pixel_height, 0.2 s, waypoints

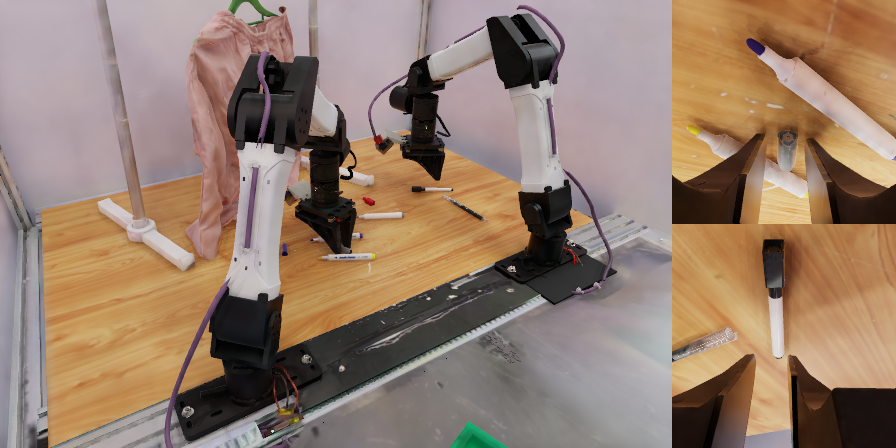R 242 479 1026, 1 100 -2, -1 2 100, 23. L 5 519 766, 0 100 -1, 60 1 80, 26. Camera 532, 0 52 85, 100 0 0

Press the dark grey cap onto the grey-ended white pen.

R434163079503500502501 L339245013500500500499
